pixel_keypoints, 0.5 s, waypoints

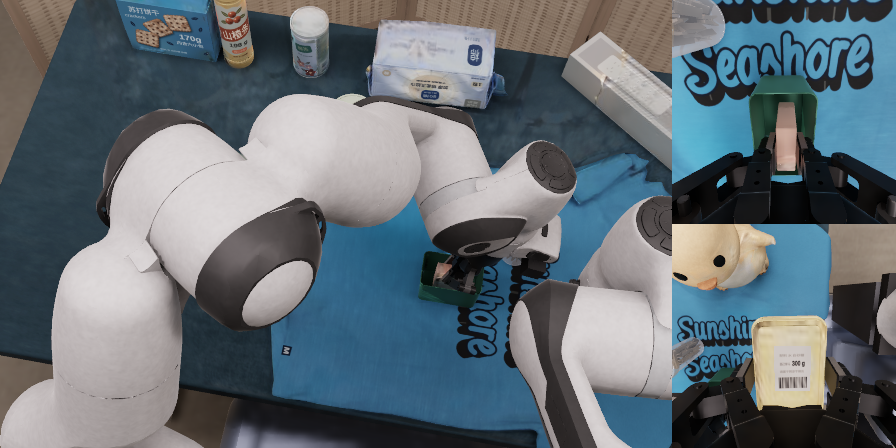R 301 145 1037, 0 44 90, -18 88 -43, 61. L 175 68 1248, -22 41 89, -18 87 -45, 17. Camera 1237, 0 -44 -90

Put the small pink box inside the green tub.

R769623500742651492740698508 L647523504617587504620550505
